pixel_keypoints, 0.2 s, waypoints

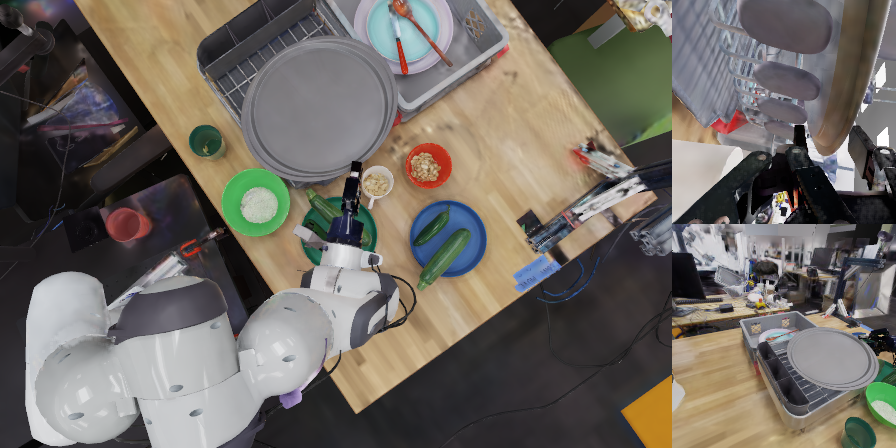R 44 -117 1000, 16 -97 17, -9 -19 -98, 37. Camera 1140, 0 -7 -100

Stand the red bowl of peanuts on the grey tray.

R524528470531454483533441490
